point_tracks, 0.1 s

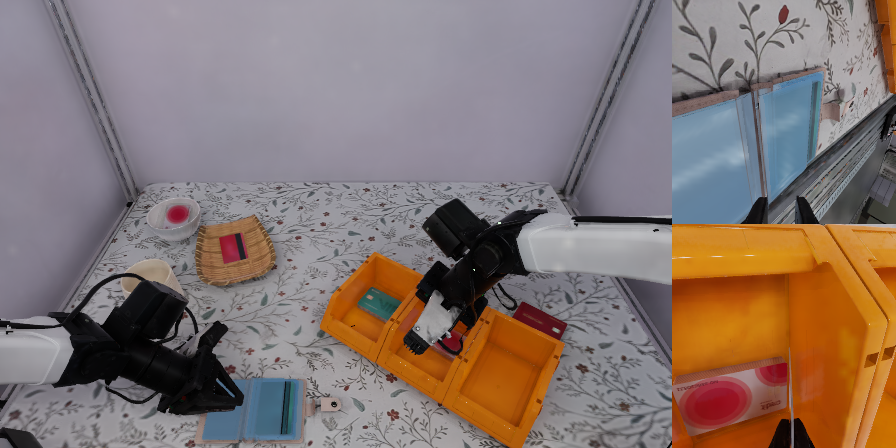R 162 157 728, -27 57 78, -75 -63 20, 0. L -158 267 642, 72 54 43, 69 -55 -47, 15. Camera 668, -2 -76 -65
0: (465.0, 283.2, 0.634)
1: (434.7, 319.2, 0.726)
2: (425.2, 311.2, 0.730)
10: (160.7, 368.9, 0.590)
11: (238.7, 395.8, 0.634)
12: (225.3, 404.0, 0.650)

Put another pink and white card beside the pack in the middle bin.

0: (465.3, 289.7, 0.642)
1: (437.3, 326.8, 0.732)
2: (427.9, 319.2, 0.736)
10: (160.2, 369.4, 0.590)
11: (238.1, 396.8, 0.633)
12: (224.7, 405.0, 0.649)
